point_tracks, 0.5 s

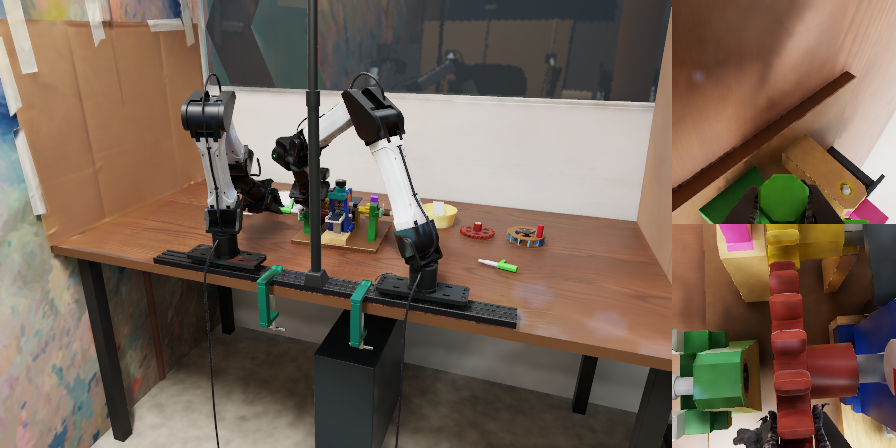R -58 -45 1435, 17 59 79, 95 12 -30, 11. L -170 -45 1496, 58 44 68, 19 -89 41, 17. Camera 575, 0 -93 -36
0: (306.8, 181.0, 1.340)
1: (310.8, 208.0, 1.439)
2: (320.8, 209.2, 1.430)
10: (251.7, 189.7, 1.414)
11: (281.0, 203.7, 1.503)
12: (278.1, 214.6, 1.488)

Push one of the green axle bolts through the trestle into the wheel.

0: (306.8, 181.0, 1.340)
1: (312.5, 208.2, 1.438)
2: (319.0, 209.0, 1.432)
10: (253.1, 189.6, 1.413)
11: (281.5, 206.2, 1.500)
12: (279.9, 212.1, 1.491)
